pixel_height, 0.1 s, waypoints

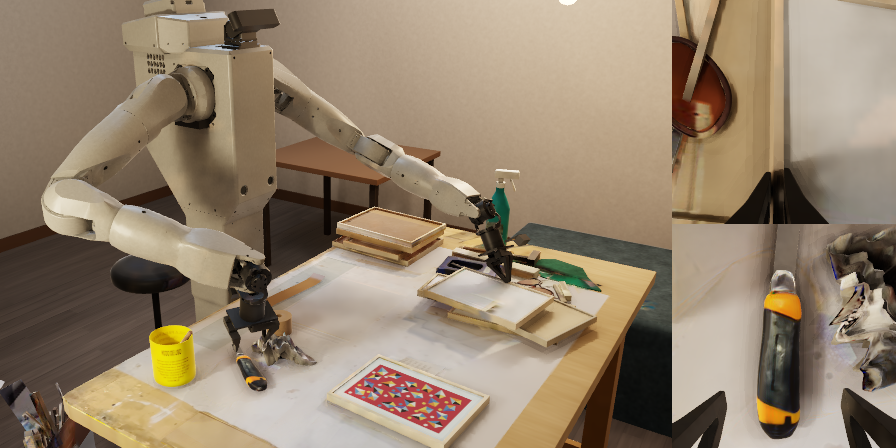R -202 815 1420, -12 96 25, 89 -1 45, 70. L 494 830 1808, 30 80 -51, -67 -20 -72, 8. Camera 906, 0 34 94, 100 0 0

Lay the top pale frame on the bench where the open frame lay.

R250342091500499501501 L506278080501501502492
